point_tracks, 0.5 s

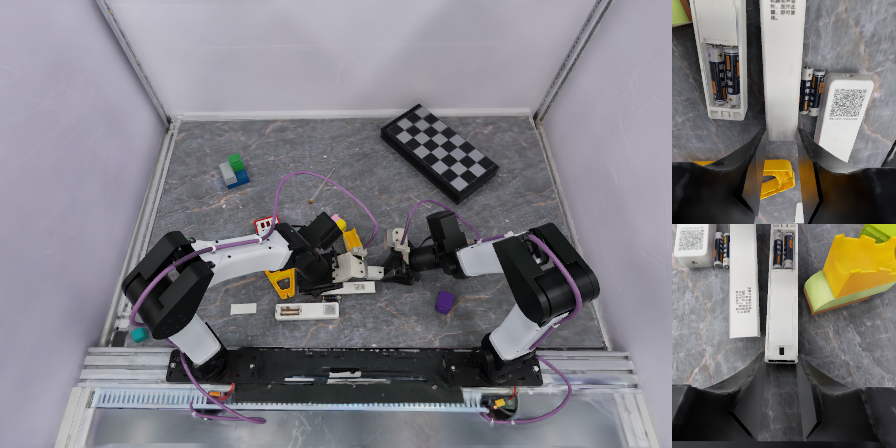R 118 118 996, -88 21 43, 3 -87 50, 29. L -44 151 975, 35 47 81, 4 86 -51, 28. Camera 953, -3 -49 -87
0: (432.2, 263.8, 0.945)
1: (384.4, 281.4, 0.984)
2: (383.9, 263.0, 1.009)
10: (296.2, 267.8, 0.877)
11: (318.0, 296.4, 0.962)
12: (317.6, 277.7, 0.987)

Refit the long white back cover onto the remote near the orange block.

0: (432.2, 263.8, 0.945)
1: (384.3, 279.4, 0.987)
2: (383.9, 264.8, 1.006)
10: (294.9, 261.6, 0.852)
11: (319.8, 287.6, 0.940)
12: (319.5, 273.7, 0.957)
